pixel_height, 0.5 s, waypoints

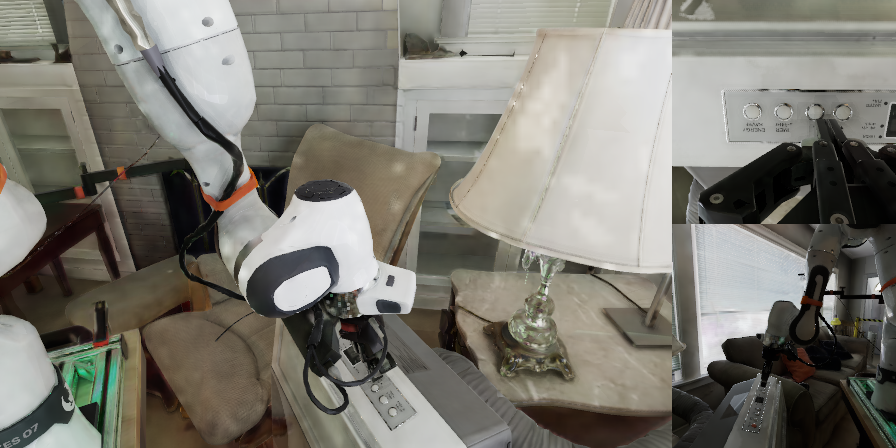R 51 507 456, 20 98 8, -44 2 90, 0. Camera 793, -1 46 89, 100 2 0

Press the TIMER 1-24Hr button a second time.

R381392277498499502499
